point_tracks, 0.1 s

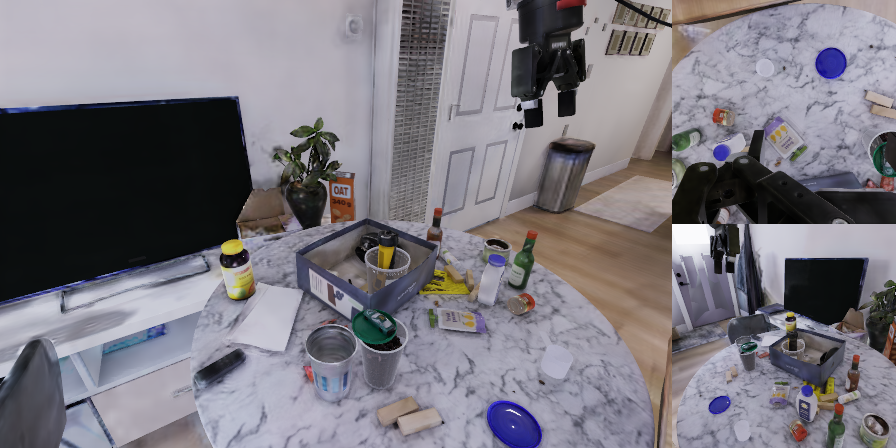R 315 -148 472, 20 94 29, -82 32 -47, 88. Camera 589, -1 -89 -45
0: (550.0, 31.8, 0.438)
1: (569.2, 116.4, 0.497)
2: (531.2, 129.3, 0.447)

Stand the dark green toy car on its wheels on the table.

0: (515.7, 68.1, 0.453)
1: (532.9, 147.1, 0.515)
2: (495.9, 160.9, 0.467)
